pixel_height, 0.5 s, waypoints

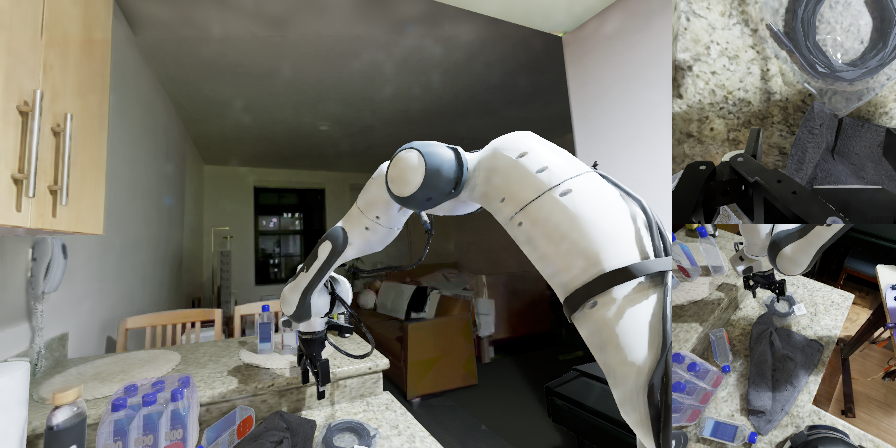R -74 386 766, 0 100 2, 52 2 -85, 85. Camera 525, 0 -9 100, 100 3 0

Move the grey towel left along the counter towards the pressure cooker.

R317374187497498500499
